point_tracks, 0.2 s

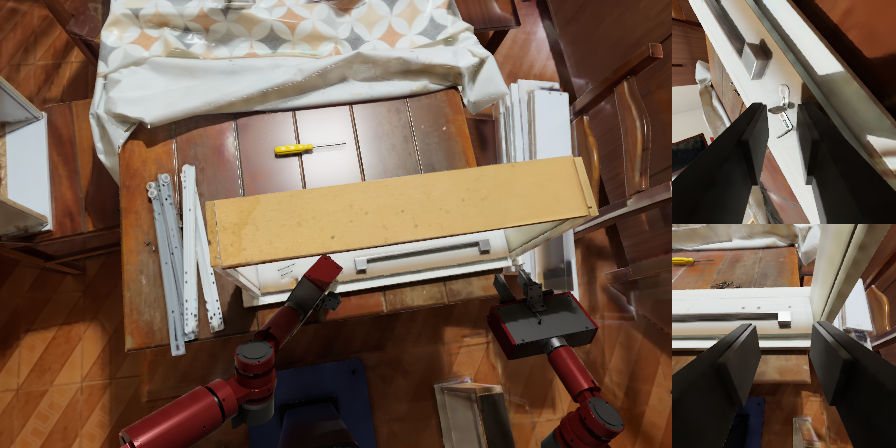R 328 108 900, -19 -61 77, 98 -16 12, 38. L -16 95 939, 37 -35 86, -48 71 51, 21. Camera 984, 7 -26 -96
0: (545.3, 332.2, 0.808)
1: (497.1, 284.3, 0.896)
2: (526.0, 279.0, 0.903)
10: (300.8, 303.5, 0.836)
11: (322.7, 279.8, 0.949)
12: (332.6, 265.9, 0.929)

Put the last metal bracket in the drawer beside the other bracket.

0: (545.3, 332.2, 0.808)
1: (497.4, 284.3, 0.896)
2: (525.8, 279.1, 0.903)
10: (298.9, 305.1, 0.828)
11: (321.3, 281.0, 0.941)
12: (331.2, 267.1, 0.921)
